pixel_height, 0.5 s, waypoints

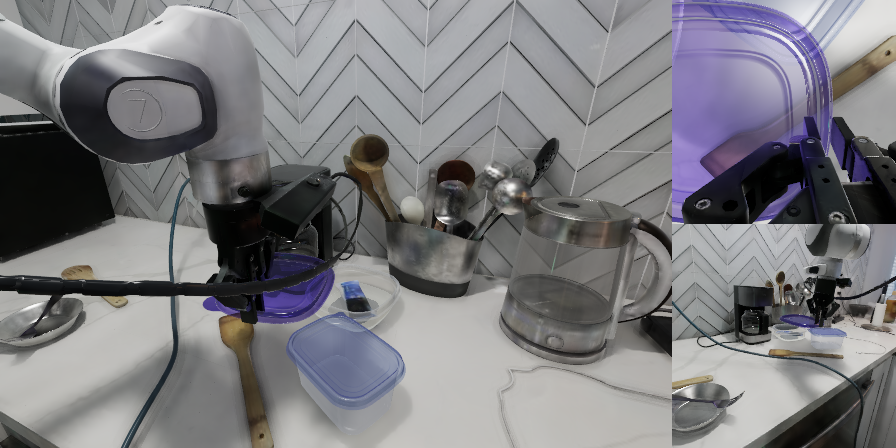R -120 268 378, 0 100 5, -27 5 -96, 16. Camera 400, -1 36 93, 100 3 0

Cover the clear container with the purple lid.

R314286130495523501484
